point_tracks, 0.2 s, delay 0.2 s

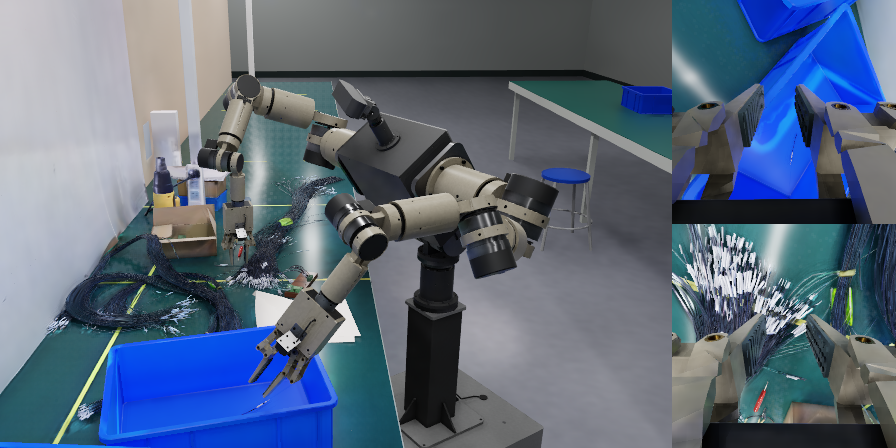R -293 105 1972, -5 89 46, -93 12 -34, 35. L -125 272 1124, -58 77 26, -72 -63 28, 26. Base. Head -21 66. Camera 859, 0 -94 -34
0: (238.2, 223.5, 1.918)
1: (247.7, 257.6, 1.982)
2: (229.9, 260.1, 1.963)
10: (303.0, 331.5, 1.092)
11: (254.4, 373.1, 1.130)
12: (272.8, 391.9, 1.117)
base: (0.000, 0.000, 0.000)
head: (-0.359, 1.152)

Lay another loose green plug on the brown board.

0: (198.1, 197.0, 2.020)
1: (206.8, 234.0, 2.060)
2: (196.0, 228.4, 2.092)
10: (302.9, 331.4, 1.092)
11: (254.3, 373.0, 1.130)
12: (272.7, 391.9, 1.117)
head: (-0.358, 1.153)
